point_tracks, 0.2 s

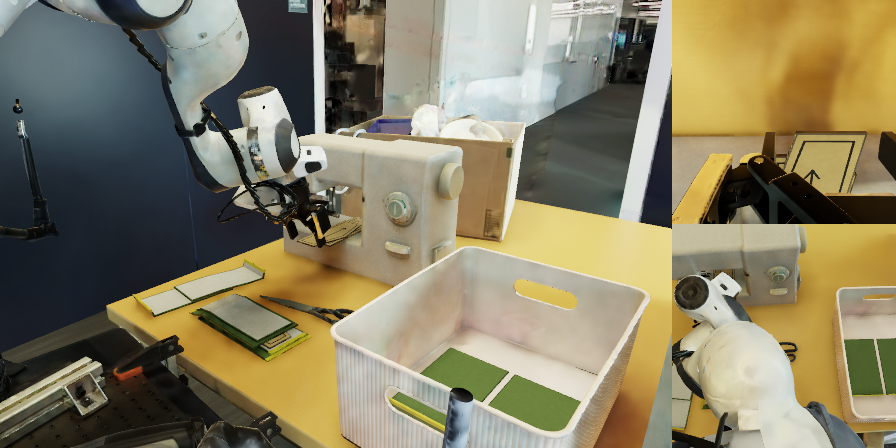R -61 34 1099, 23 78 58, -78 -20 59, 75. Camera 493, 0 -94 -33
0: (292.4, 194.7, 1.030)
1: (324.8, 244.6, 1.071)
2: (291.9, 235.0, 1.127)

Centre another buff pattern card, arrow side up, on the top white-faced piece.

0: (292.4, 195.4, 1.029)
1: (317.6, 243.0, 1.083)
2: (298.5, 237.3, 1.116)
